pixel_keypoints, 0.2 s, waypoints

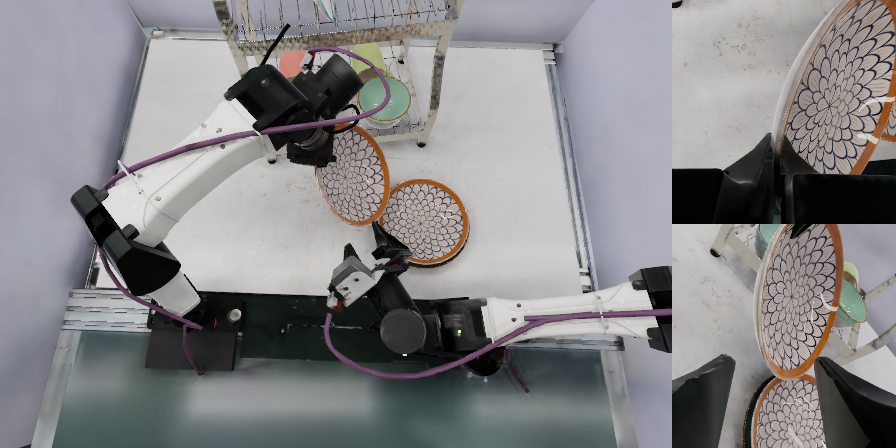R 45 26 634, -49 -79 38, 68 -61 -40, 61. L -33 -119 666, 11 -11 99, 99 9 -10, 4. Camera 827, 0 -30 -95

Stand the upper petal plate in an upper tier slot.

R565608507512541513546497506 L469389467492394470481393471
